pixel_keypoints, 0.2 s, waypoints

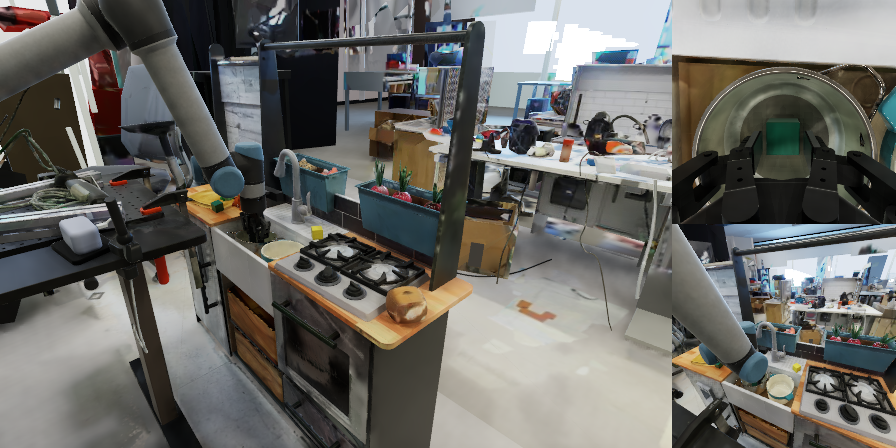R -246 56 1163, -1 92 39, 70 28 -66, 37. Camera 451, 0 -92 -39

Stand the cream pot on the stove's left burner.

R418471500415522502427531497
